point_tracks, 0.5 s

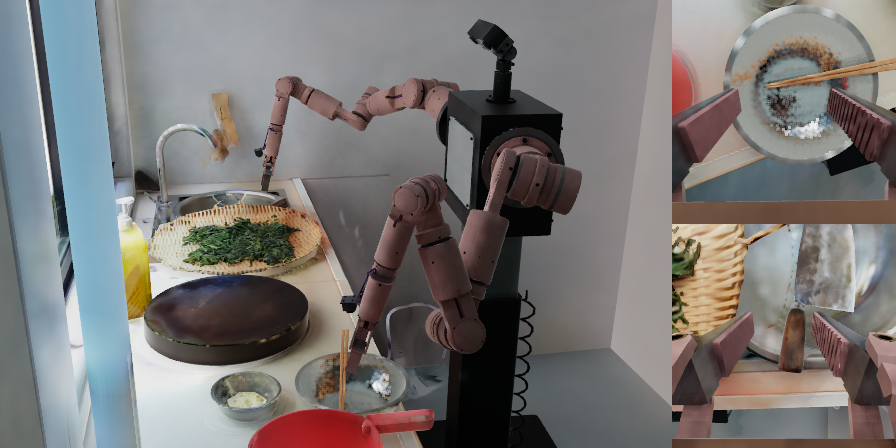R -232 -127 2526, -21 93 29, -12 -32 94, 51. L 34 244 1416, -26 87 43, 18 -39 90, 73. Camera 844, 0 -94 -34
0: (271.8, 149.8, 2.491)
1: (265.2, 188.2, 2.493)
2: (264.5, 182.2, 2.560)
10: (373.0, 303.7, 1.364)
11: (358.4, 344.1, 1.458)
12: (350.0, 371.9, 1.374)

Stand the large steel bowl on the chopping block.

0: (275.7, 141.4, 2.369)
1: (271.9, 182.4, 2.356)
2: (261.3, 175.8, 2.428)
10: (423.0, 329.7, 1.310)
11: (384.9, 355.1, 1.404)
12: (404.0, 389.8, 1.360)
